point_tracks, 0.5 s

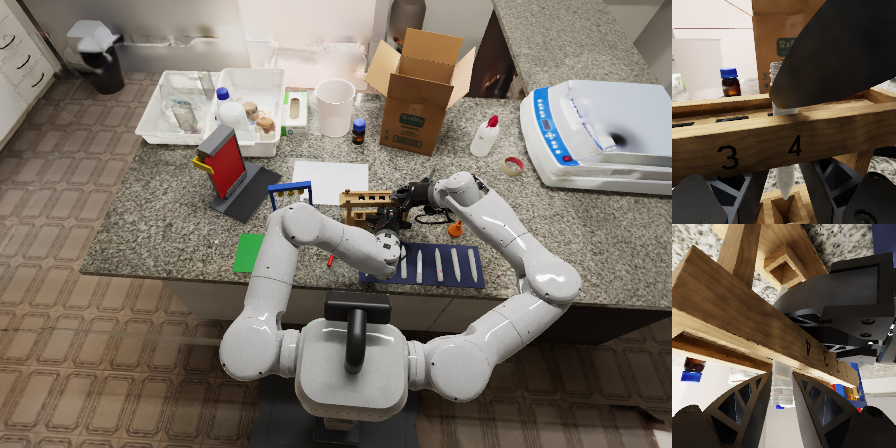R 189 -100 1163, -63 -4 78, -59 68 -44, 16. L 187 -65 1216, 18 -66 73, 98 17 -9, 32. Camera 1079, 1 -54 -84
0: (424.0, 192.4, 1.069)
1: (396.8, 189.9, 1.171)
2: (391.1, 197.0, 1.155)
10: (388.0, 228.5, 1.129)
11: (398.2, 206.3, 1.214)
12: (383.2, 203.7, 1.219)

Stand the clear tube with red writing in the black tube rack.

0: (428.6, 179.7, 1.020)
1: (398.5, 179.9, 1.118)
2: (395.2, 184.0, 1.109)
10: (386.8, 234.5, 1.108)
11: (397.3, 211.5, 1.193)
12: (381.9, 208.9, 1.198)
